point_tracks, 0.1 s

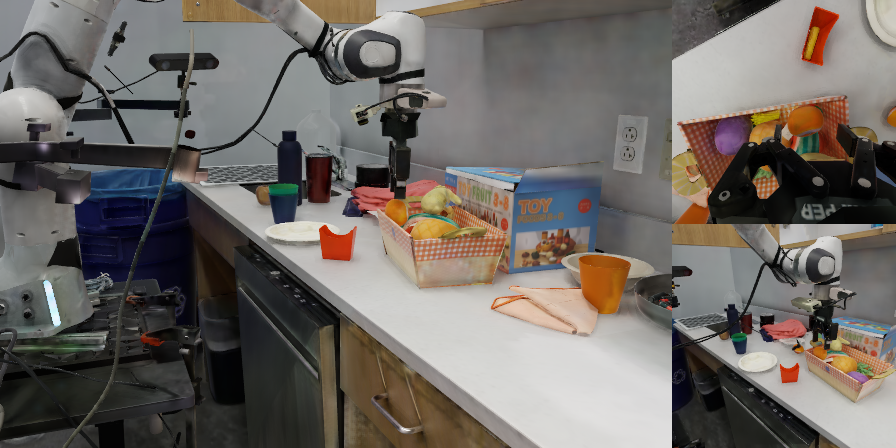R 125 -62 1253, -1 97 23, -1 -23 97, 72. Camera 372, 0 -97 -23
0: (399.7, 133.8, 1.226)
1: (400.1, 197.5, 1.208)
2: (395.0, 189.4, 1.298)

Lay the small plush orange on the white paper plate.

0: (400.8, 153.8, 1.236)
1: (401.9, 217.3, 1.219)
2: (396.9, 207.7, 1.309)
